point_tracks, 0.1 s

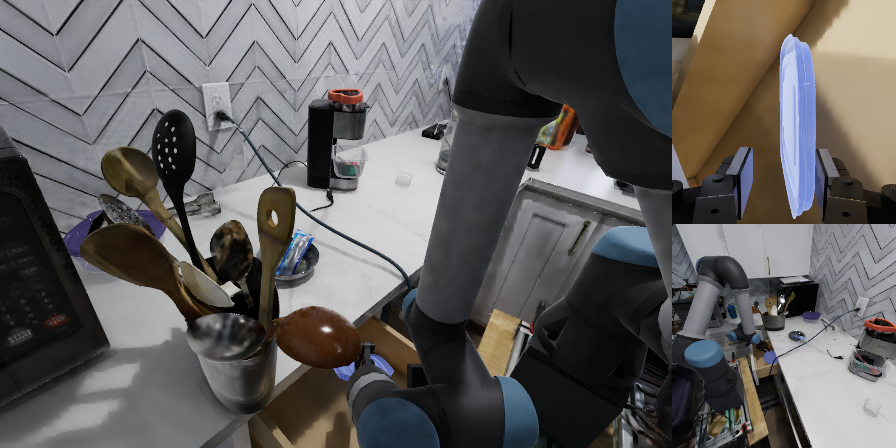R 45 278 605, -6 20 98, -3 98 -20, 34. Camera 463, 6 -85 -53
0: (371.0, 393.3, 0.487)
1: (360.3, 357.8, 0.610)
2: (359.9, 388.9, 0.599)

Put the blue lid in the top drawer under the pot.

0: (370.3, 392.7, 0.490)
1: (359.8, 358.9, 0.613)
2: (359.5, 390.2, 0.601)
